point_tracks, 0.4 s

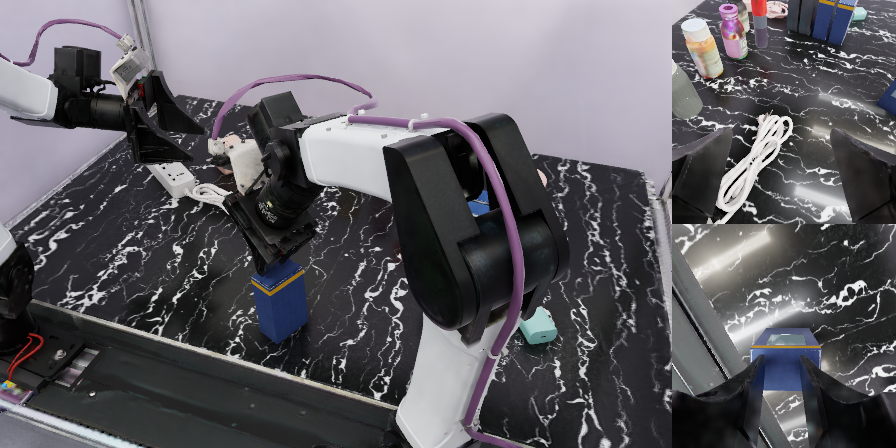R -91 48 779, -42 42 80, 69 -42 58, 30. L -238 -139 931, 100 8 5, -1 60 -80, 86. Camera 651, 0 -78 -63
0: (301.8, 222.1, 0.682)
1: (255.1, 267.6, 0.764)
2: (282.8, 250.8, 0.793)
10: (116.1, 132.3, 0.925)
11: (183.1, 155.3, 0.889)
12: (197.0, 124.1, 0.973)

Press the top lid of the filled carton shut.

0: (299.4, 226.2, 0.687)
1: (261.4, 278.9, 0.768)
2: (287.9, 261.2, 0.796)
10: (116.1, 132.3, 0.925)
11: (183.1, 155.4, 0.889)
12: (197.1, 124.1, 0.974)
